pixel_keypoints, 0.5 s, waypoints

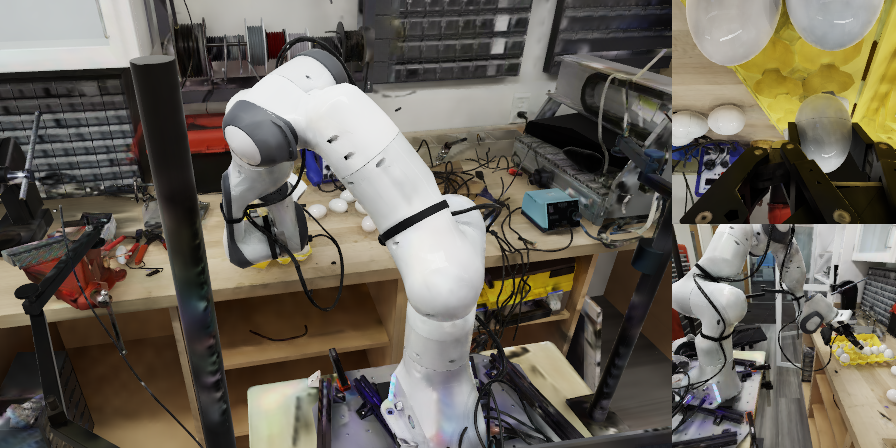R -160 -11 1369, -7 19 98, -99 7 -9, 44. Camera 772, 0 -86 -51

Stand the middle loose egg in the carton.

R438480503444493502436493504
